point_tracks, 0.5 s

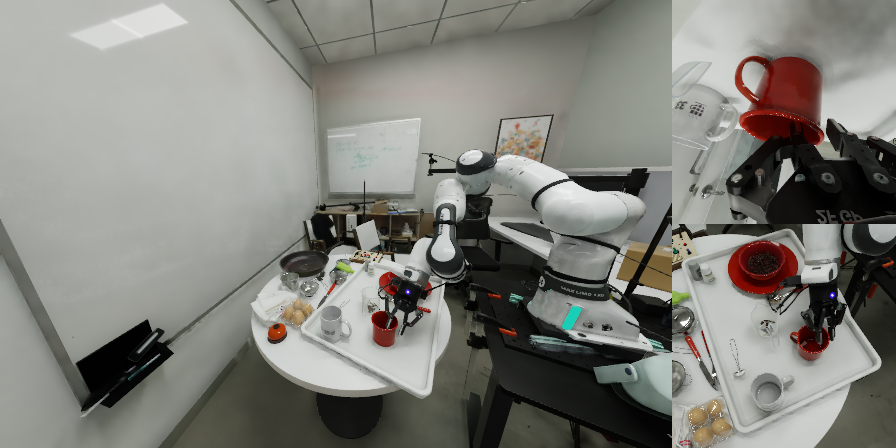R 196 355 635, -46 85 -24, 82 30 -49, 35. Camera 585, -3 -97 -26
0: (407.3, 295.7, 0.664)
1: (386.5, 324.7, 0.649)
2: (402.2, 334.1, 0.621)

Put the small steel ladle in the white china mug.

0: (407.4, 295.0, 0.665)
1: (386.8, 324.0, 0.651)
2: (402.2, 333.2, 0.624)
